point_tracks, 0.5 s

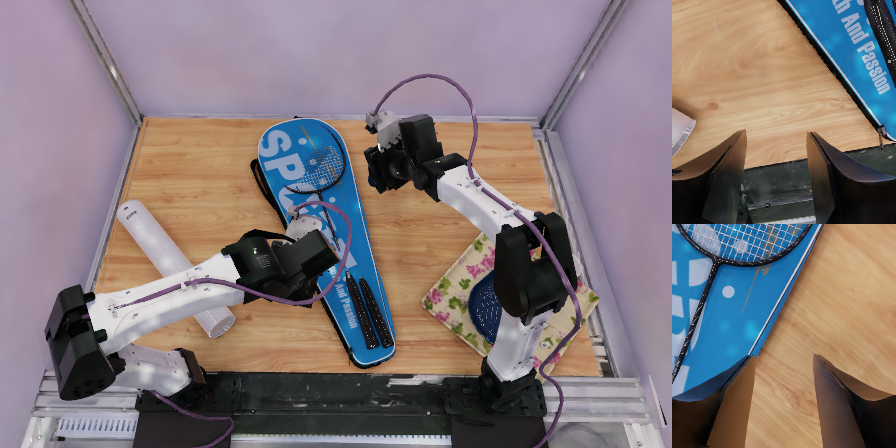R 98 -111 1028, -48 -19 86, 78 -53 32, 43. L -83 125 878, 7 2 100, 97 24 -7, 43. Camera 982, 1 -50 -86
0: (412.6, 180.5, 0.925)
1: (368.9, 181.8, 1.018)
2: (389.8, 167.9, 1.038)
10: (281.1, 297.2, 0.759)
11: (308.8, 292.7, 0.876)
12: (277.3, 284.5, 0.881)

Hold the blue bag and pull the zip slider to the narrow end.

0: (412.8, 180.5, 0.925)
1: (368.9, 181.8, 1.018)
2: (390.1, 167.8, 1.038)
10: (284.2, 295.3, 0.753)
11: (314.3, 292.7, 0.868)
12: (282.7, 284.0, 0.876)
